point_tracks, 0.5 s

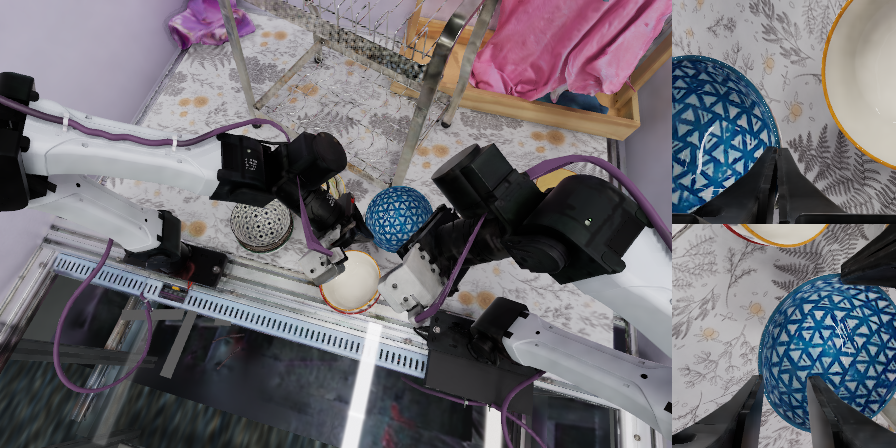R 126 33 542, -46 27 84, -62 -78 -8, 24. L 53 23 610, 70 61 38, -71 54 45, 1. Camera 705, 0 -41 -91
0: (483.1, 224.3, 0.441)
1: (427.8, 257.1, 0.544)
2: (410.4, 234.5, 0.540)
10: (316.7, 192.6, 0.564)
11: (362.5, 240.9, 0.615)
12: (371.9, 234.4, 0.605)

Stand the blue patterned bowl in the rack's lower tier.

0: (515.2, 228.5, 0.411)
1: (444.2, 249.7, 0.518)
2: (434.0, 221.6, 0.513)
10: (300.5, 188.7, 0.566)
11: (355.9, 237.1, 0.590)
12: (363.5, 227.9, 0.586)
